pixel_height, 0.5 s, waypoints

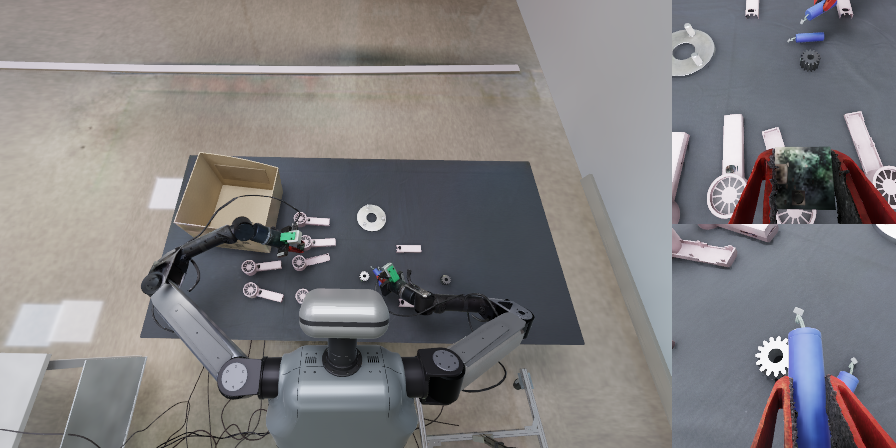R 198 1141 253, -51 66 55, 80 14 58, 19. L -113 1008 333, 75 66 -6, -7 0 -100, 27. Camera 1246, 1 92 39, 100 -2 0

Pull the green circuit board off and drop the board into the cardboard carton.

R391278072493554509481 L267223301502479496473
